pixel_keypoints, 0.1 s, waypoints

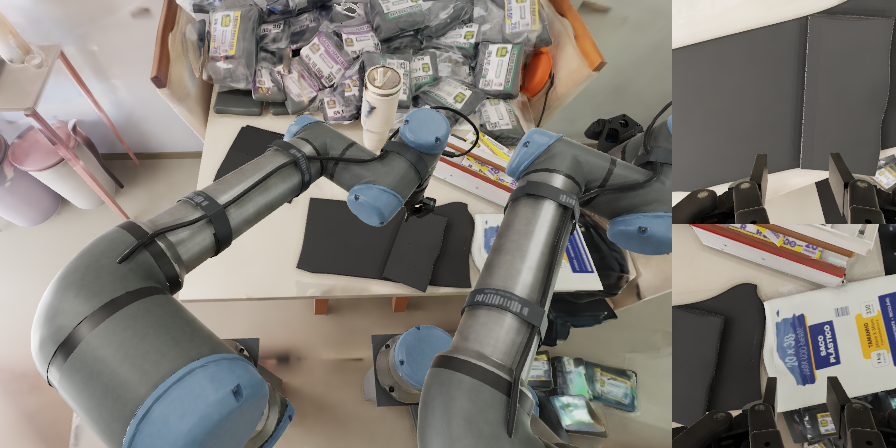R 454 -48 756, -1 21 98, 98 17 -2, 35. L 140 -24 854, 1 39 92, 95 29 -13, 44. Camera 964, 1 -46 -89

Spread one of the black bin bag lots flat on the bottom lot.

R764436500709461500734468500 L596459535596503527572491527
